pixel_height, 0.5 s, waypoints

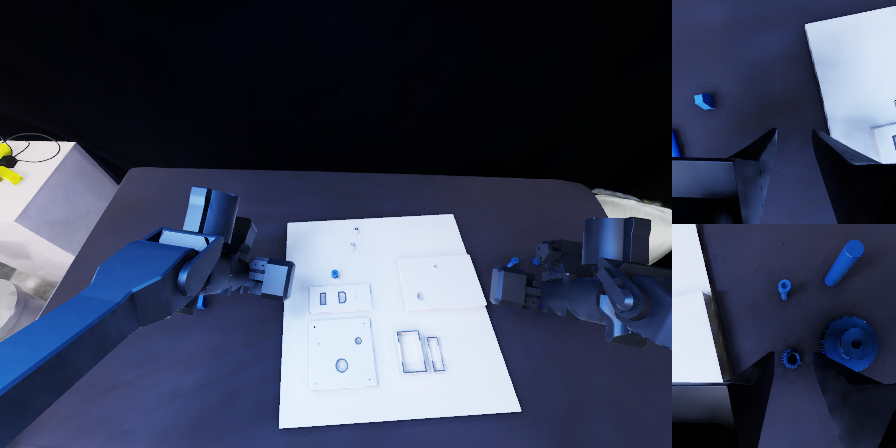R 349 506 179, 9 92 39, 98 0 -21, 35. L -159 483 212, 8 91 40, 98 -1 -18, 32. Camera 548, -1 84 55, 100 1 0

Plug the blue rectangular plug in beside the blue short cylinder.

R530294042500500500499 L193300046500469500499
